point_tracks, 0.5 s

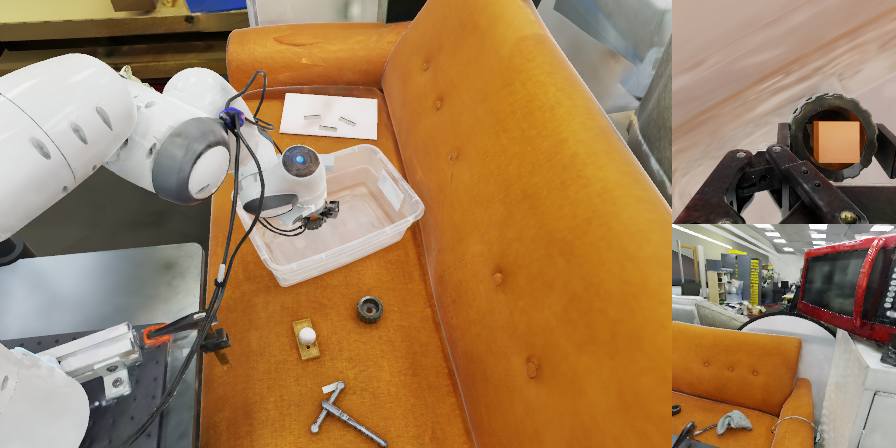R -62 -16 1208, 1 30 95, 100 2 -2, 62. Camera 984, 0 -61 -79
0: (308.7, 201.6, 1.094)
1: (296.1, 217.5, 1.209)
2: (327.9, 218.2, 1.207)

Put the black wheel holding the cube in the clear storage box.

0: (308.5, 201.6, 1.094)
1: (293.0, 217.4, 1.210)
2: (330.3, 218.3, 1.207)
